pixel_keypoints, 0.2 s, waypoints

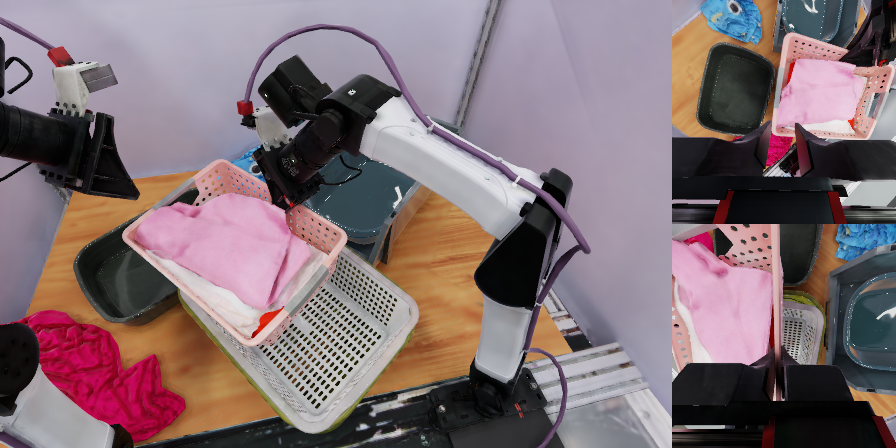R -95 -26 610, -58 34 74, 60 -44 67, 5. L -303 -54 518, 47 10 88, 85 22 -48, 38. Camera 717, 0 -65 -76

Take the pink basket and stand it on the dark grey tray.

R483432488437490479445483476 L186414500302449498277438502
